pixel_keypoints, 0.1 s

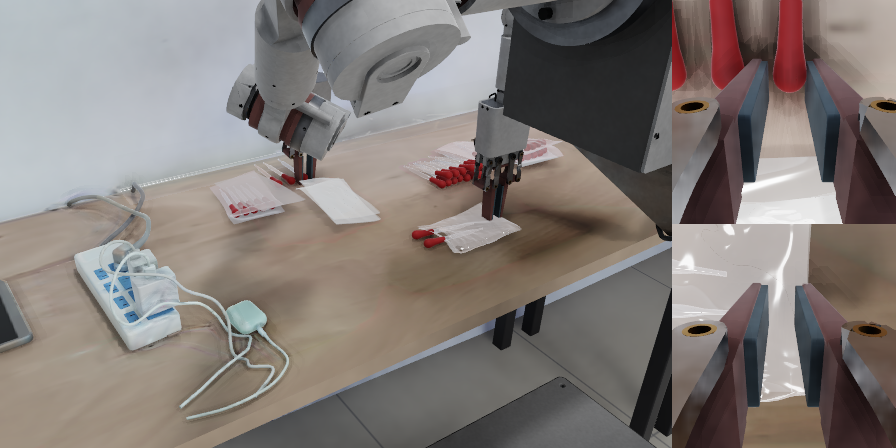R 262 -24 1109, 0 87 49, 86 -25 44, 12. L -59 -94 1257, -4 83 56, 85 -26 46, 17. Camera 569, -1 -86 -50

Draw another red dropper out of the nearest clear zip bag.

R664379500647483499664474501 L470339500478422501459429499
